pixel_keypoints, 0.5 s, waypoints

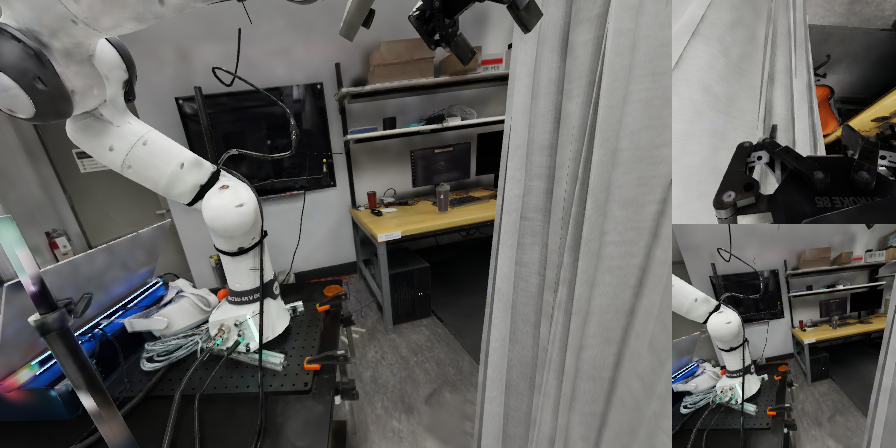R 202 -222 302, 78 55 31, -21 -24 95, 87. Camera 468, -13 -95 -28

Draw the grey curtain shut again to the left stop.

R632122544732195551657250525
